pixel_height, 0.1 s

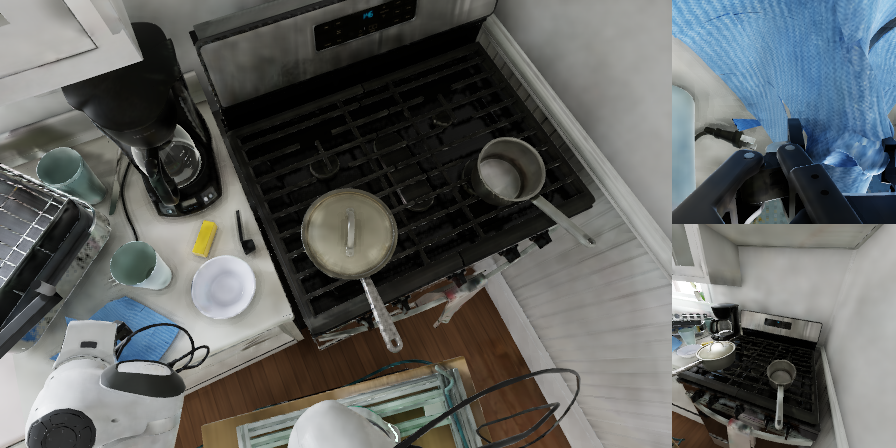R -436 804 59, -39 83 38, -75 -5 -66, 41. Camera 894, 2 94 35, 100 -2 0

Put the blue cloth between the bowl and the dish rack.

R095337094502498502530
